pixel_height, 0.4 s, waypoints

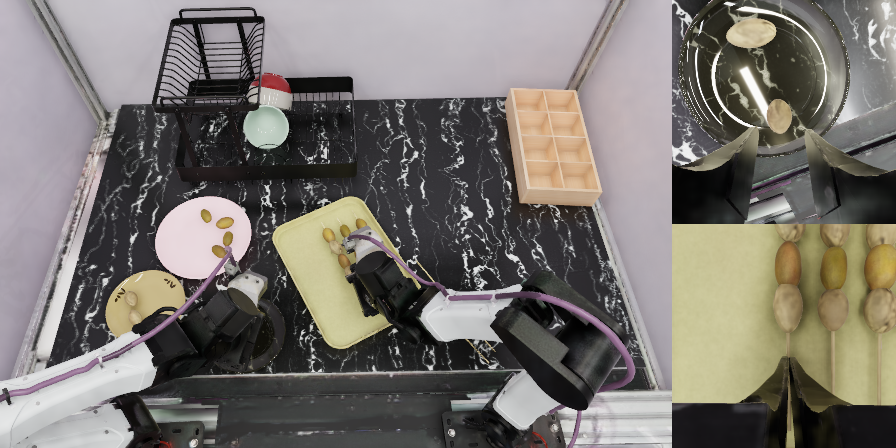R 44 925 424, -36 66 67, 88 -1 48, 1. L -182 894 302, 21 84 50, 92 0 -39, 38. Camera 956, -1 85 53, 100 1 0

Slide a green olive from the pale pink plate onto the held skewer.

R364291029499500500516 L240345062500500500501
